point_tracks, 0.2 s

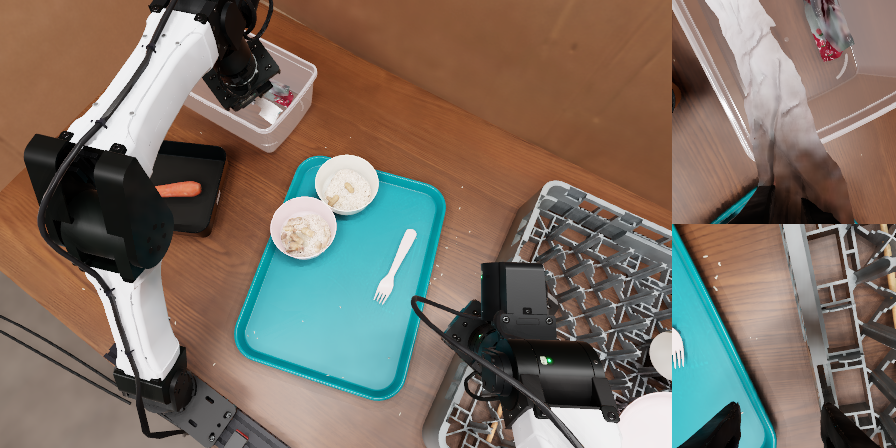R 194 158 601, 10 12 99, 74 66 -16, 36. L -137 -218 721, 5 7 100, 80 -60 0, 6. Camera 773, -1 -37 -93
0: (498.8, 352.0, 0.482)
1: (459.6, 323.3, 0.605)
2: (491.1, 351.2, 0.596)
10: (233.3, 62.5, 0.602)
11: (260.3, 89.2, 0.721)
12: (247.8, 98.6, 0.721)

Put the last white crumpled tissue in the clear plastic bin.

0: (471.2, 321.2, 0.487)
1: (441.1, 295.5, 0.610)
2: (474.1, 320.4, 0.601)
10: (221.4, 41.6, 0.608)
11: (249.9, 69.0, 0.727)
12: (240.9, 77.9, 0.728)
